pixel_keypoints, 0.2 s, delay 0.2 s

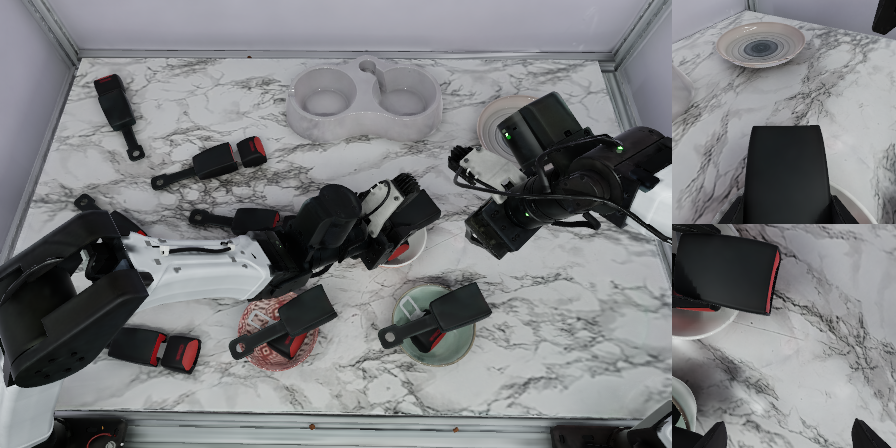R 219 -5 653, -17 19 97, 74 -63 26, 71. L 104 -9 718, 79 -24 57, 51 77 -38, 48. Camera 720, -1 -44 -90

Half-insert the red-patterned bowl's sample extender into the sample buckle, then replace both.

R703465500630527499674464501 L506513476585520468549448485
